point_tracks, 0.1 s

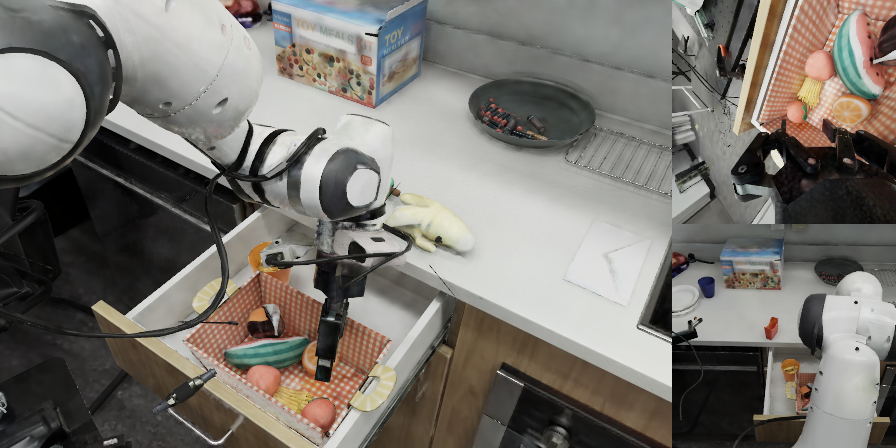R -14 202 790, -16 97 18, 10 -17 98, 63. Camera 811, 0 -75 -66
0: (339.3, 285.6, 0.768)
1: (322.3, 378.5, 0.749)
2: (329.4, 354.2, 0.830)

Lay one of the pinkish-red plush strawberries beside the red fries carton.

0: (339.1, 285.2, 0.770)
1: (323.6, 378.3, 0.750)
2: (330.9, 354.1, 0.832)
